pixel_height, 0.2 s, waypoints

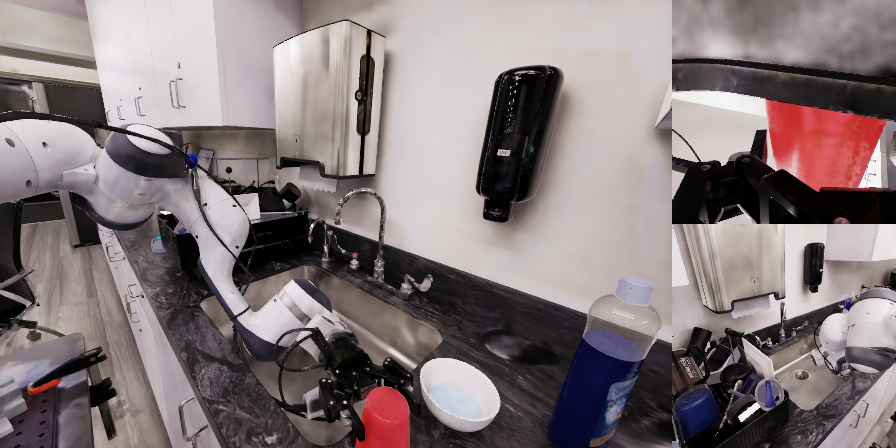R 91 366 283, 40 -15 -91, 92 1 40, 84. Camera 420, 1 29 96, 100 -4 0

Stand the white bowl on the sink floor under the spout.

R392419058501500500500
